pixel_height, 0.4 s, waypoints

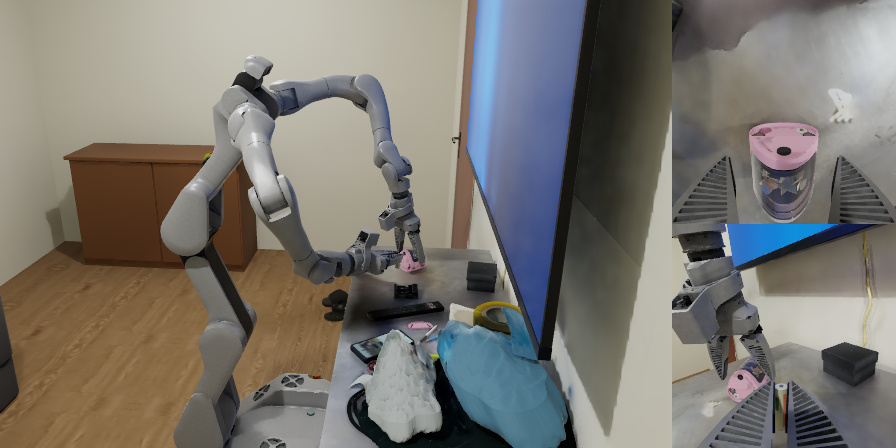R 199 756 1773, 68 21 70, 70 10 -71, 12. L 265 834 1959, 20 97 14, -54 0 84, 108. Base. Camera 887, 0 34 94, 100 0 0

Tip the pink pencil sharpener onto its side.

R398256131500500500494 L411257047500500500501 B500500500
